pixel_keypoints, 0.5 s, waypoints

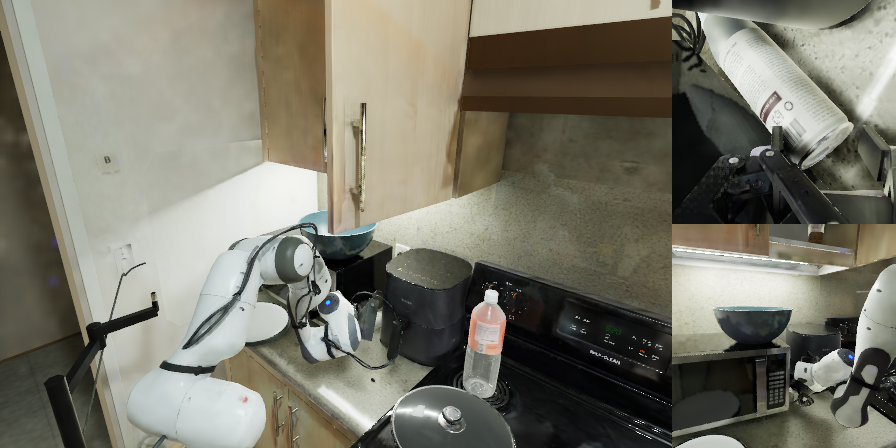R 80 382 1369, 30 45 84, -23 89 -39, 58. Camera 858, 0 -94 -33

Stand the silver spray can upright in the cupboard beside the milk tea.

R501655461512660460507688456
